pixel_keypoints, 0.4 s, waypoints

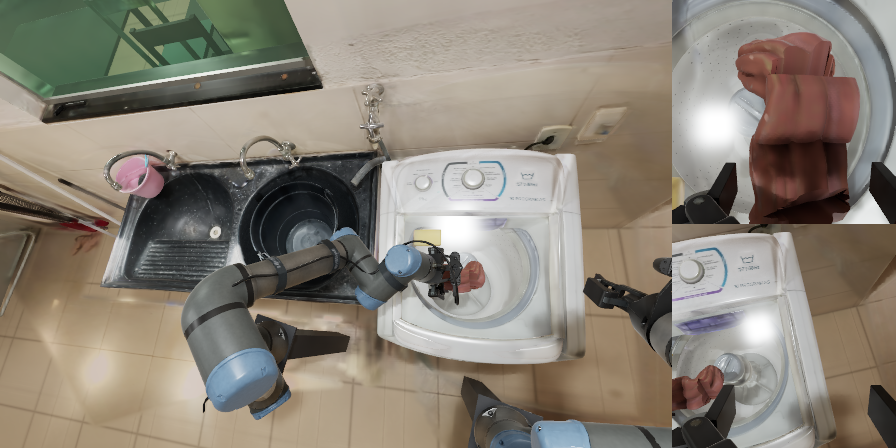R 496 106 563, 37 -19 91, 92 21 -33, 87. L 333 159 1011, 60 24 77, -7 96 -25, 88. Camera 1120, -28 -31 -91

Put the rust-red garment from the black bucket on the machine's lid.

R827640500751579501831607498 L592568477
